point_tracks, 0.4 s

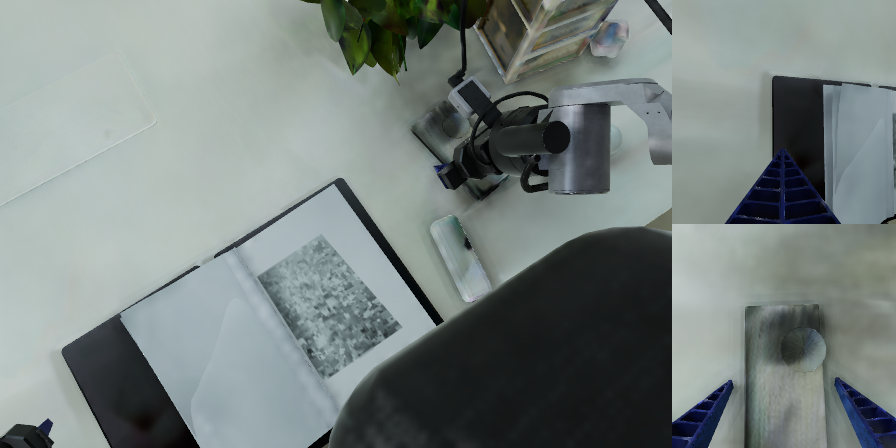R 198 -120 953, -31 -13 94, 77 -61 17, 103. L -358 247 745, 1 -26 97, 77 -61 -17, 0. Camera 896, 0 -28 -96
0: (506.2, 148.8, 0.840)
1: (433.2, 171.2, 0.942)
2: (490.3, 125.2, 0.963)
10: (-10.3, 491.4, 0.629)
11: (50.5, 420.2, 0.743)
12: (39.3, 429.2, 0.747)

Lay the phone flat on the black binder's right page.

0: (506.1, 148.1, 0.840)
1: (442.9, 162.7, 0.946)
2: (480.7, 132.1, 0.960)
10: (-10.0, 491.5, 0.629)
11: (50.6, 420.2, 0.743)
12: (39.3, 429.2, 0.747)
